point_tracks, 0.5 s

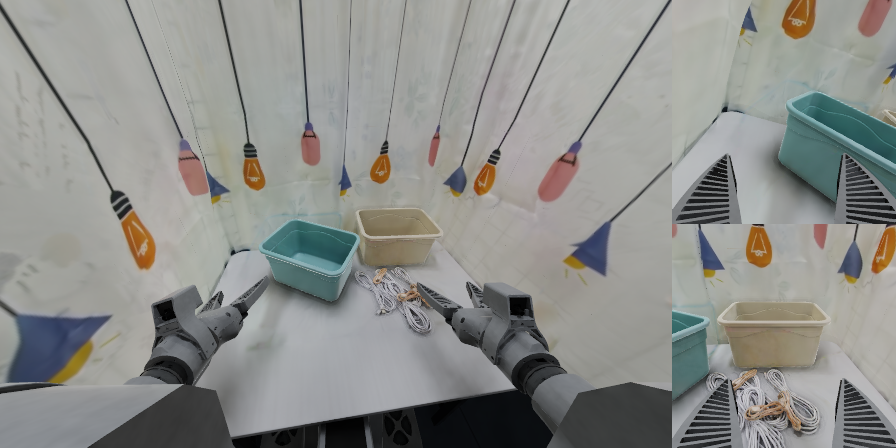R 283 164 506, 0 -20 98, 100 -2 0, 119. L -242 167 506, -2 -20 98, 95 -32 -4, 119. Base. Camera 591, 1 -84 -55
0: (477.0, 317.3, 0.389)
1: (417.7, 287.1, 0.507)
2: (470.8, 286.2, 0.506)
10: (216.5, 319.1, 0.389)
11: (268.0, 279.8, 0.503)
12: (218.8, 296.1, 0.509)
base: (0.000, 0.000, 0.000)

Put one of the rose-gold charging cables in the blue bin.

0: (477.0, 317.4, 0.389)
1: (417.7, 287.1, 0.507)
2: (470.8, 286.3, 0.506)
10: (216.6, 319.1, 0.389)
11: (268.1, 279.7, 0.503)
12: (218.9, 296.0, 0.509)
base: (0.014, 0.006, -0.003)
